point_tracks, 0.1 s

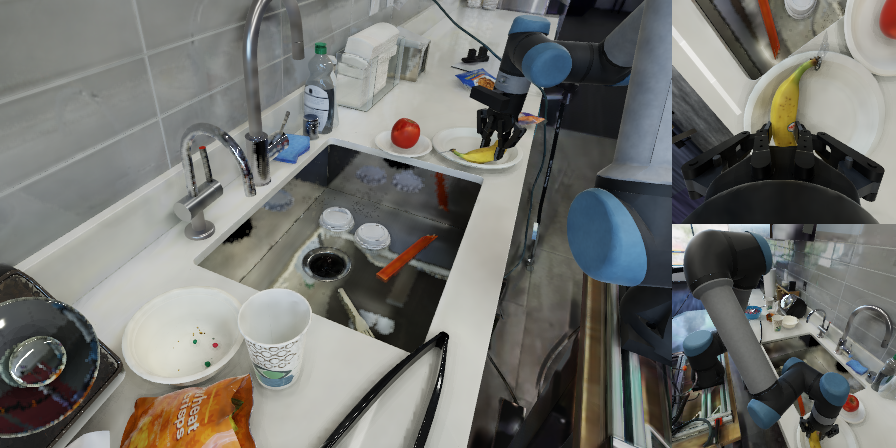R 389 -185 1053, -5 79 61, -51 -55 66, 35. Camera 512, 5 -79 -61
0: (506.2, 103.5, 0.979)
1: (500.1, 154.7, 1.035)
2: (483.6, 145.2, 1.071)

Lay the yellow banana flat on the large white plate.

0: (506.2, 103.5, 0.979)
1: (500.3, 154.8, 1.034)
2: (483.4, 145.1, 1.071)
